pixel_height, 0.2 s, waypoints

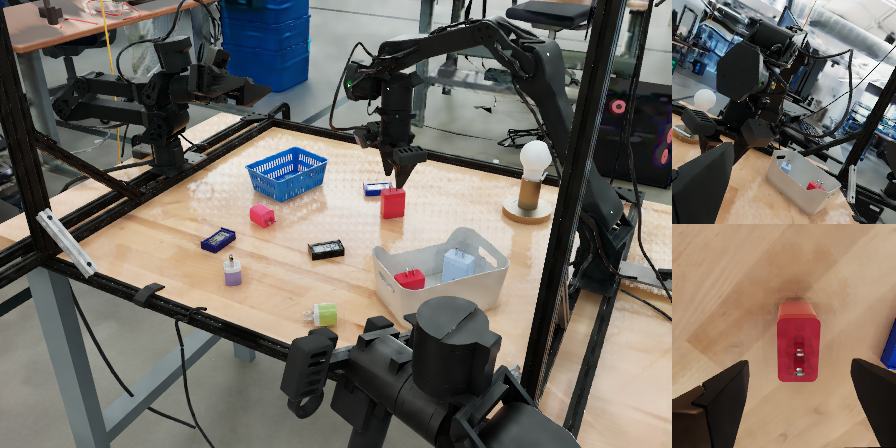R 114 559 1146, 1 100 -1, -30 1 95, 54. L -161 402 1221, 88 -19 -44, -48 -45 -76, 80. Camera 647, 0 50 86, 100 0 0

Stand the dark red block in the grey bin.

R394183072500500500499 L253086244
